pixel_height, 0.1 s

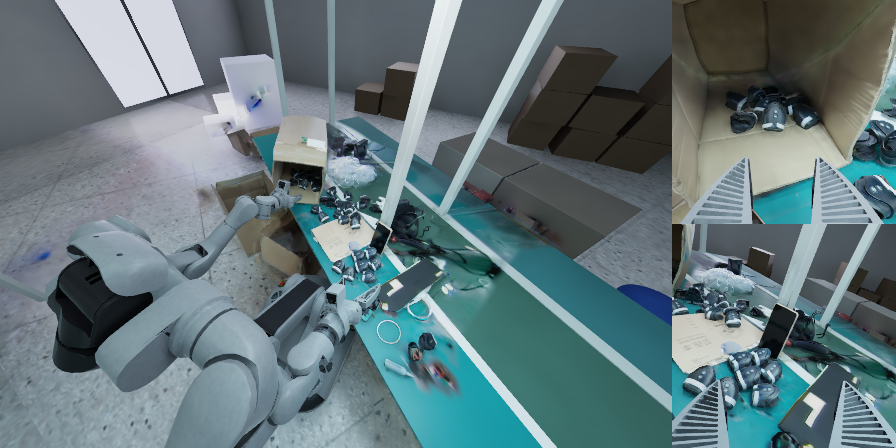R 89 685 361, 45 40 80, 89 -31 -35, 119. L -220 756 924, 19 50 85, 94 14 -30, 67. Camera 871, 1 73 68, 100 -1 0

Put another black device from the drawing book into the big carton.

L296196113499504500502
